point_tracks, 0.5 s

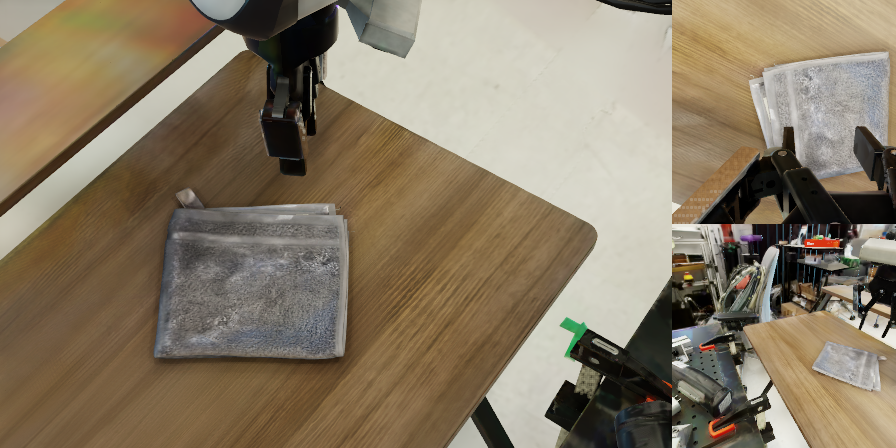R -32 -68 914, 3 68 74, -15 73 -67, 48. Camera 831, 0 -62 -79
0: (289.7, 30.8, 0.826)
1: (304.9, 118.2, 0.937)
2: (291.1, 172.5, 0.892)

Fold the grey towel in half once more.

0: (263.6, 59.0, 0.891)
1: (273.2, 143.2, 0.998)
2: (266.5, 186.9, 0.958)
